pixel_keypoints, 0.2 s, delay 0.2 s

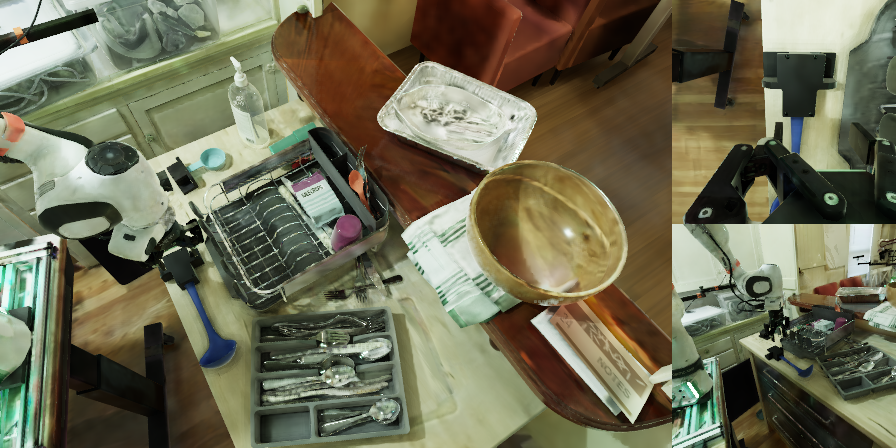R -340 74 923, -3 49 87, 86 -43 28, 63. Camera 960, 1 -50 -86

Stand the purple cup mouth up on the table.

R321453398328522407364492406
